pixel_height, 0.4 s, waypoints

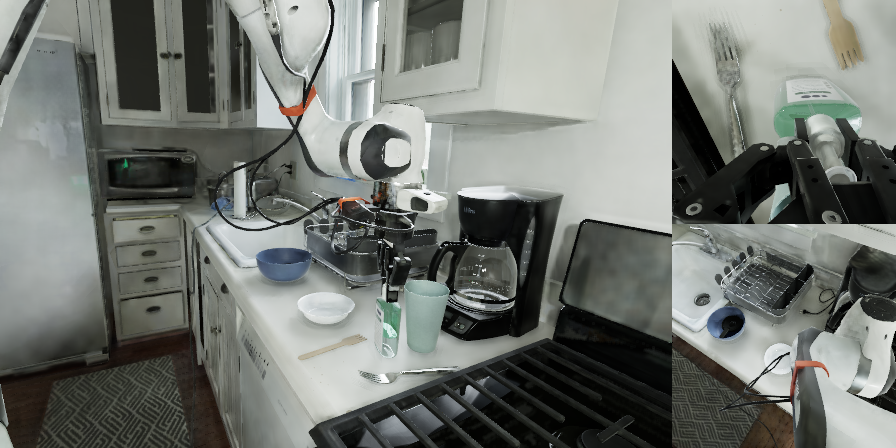R 113 283 678, 0 100 0, -16 0 99, 27. Camera 408, 1 22 98, 100 -4 0

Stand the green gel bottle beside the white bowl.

R374260184500500500473
